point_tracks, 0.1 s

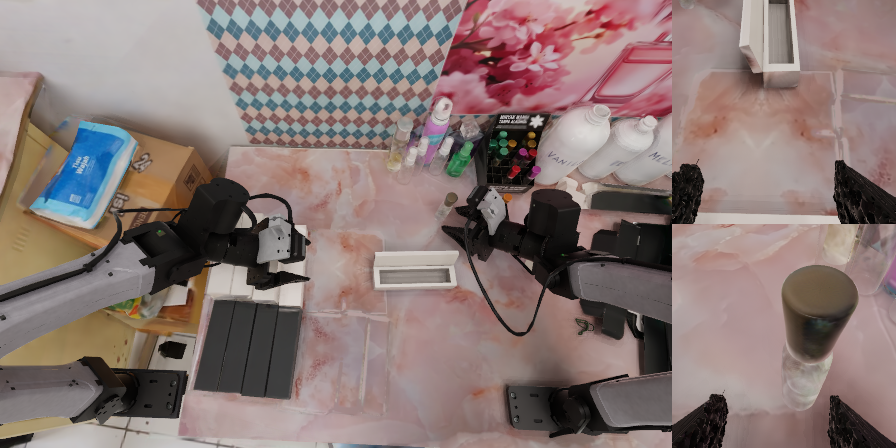R 243 -7 729, -66 -28 70, 62 -73 30, 52. L -59 64 626, 81 22 55, 0 93 -38, 66. Camera 728, -1 -37 -93
0: (512.9, 238.2, 0.645)
1: (444.9, 233.4, 0.718)
2: (462.8, 208.1, 0.739)
10: (238.1, 247.7, 0.560)
11: (302.1, 284.2, 0.610)
12: (303.7, 237.6, 0.642)

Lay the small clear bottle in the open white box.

0: (503.7, 230.3, 0.656)
1: (438.6, 222.2, 0.730)
2: (456.9, 199.5, 0.748)
10: (238.1, 247.8, 0.560)
11: (302.1, 284.3, 0.610)
12: (303.7, 237.6, 0.643)
